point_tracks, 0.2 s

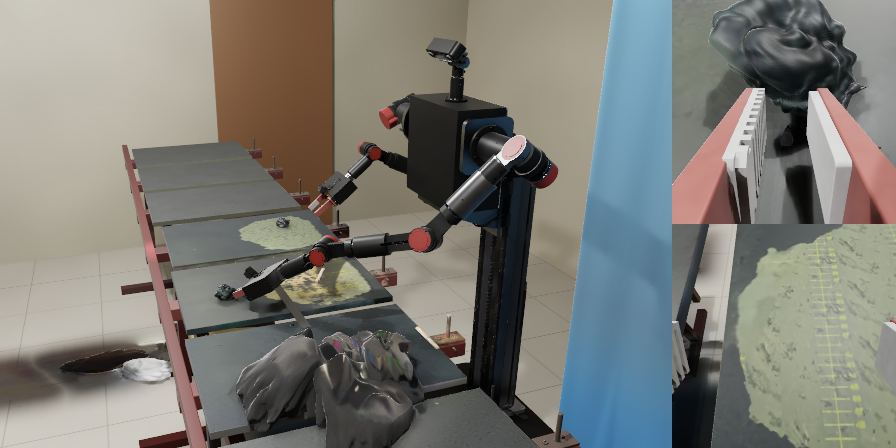R -73 -51 2303, -72 69 -4, -33 -29 90, 70. L -278 199 1867, -79 38 48, 37 -33 87, 16. Camera 856, 0 -94 -34
0: (339.7, 186.4, 2.308)
1: (319.3, 213.1, 2.263)
2: (311.6, 206.3, 2.343)
10: (270.3, 278.8, 1.809)
11: (242.7, 290.3, 1.883)
12: (236.4, 295.5, 1.852)

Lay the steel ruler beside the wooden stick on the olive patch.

0: (339.9, 186.3, 2.306)
1: (319.5, 213.1, 2.260)
2: (311.8, 206.2, 2.341)
10: (275.3, 272.9, 1.791)
11: (250.5, 284.4, 1.876)
12: (239.7, 292.8, 1.825)
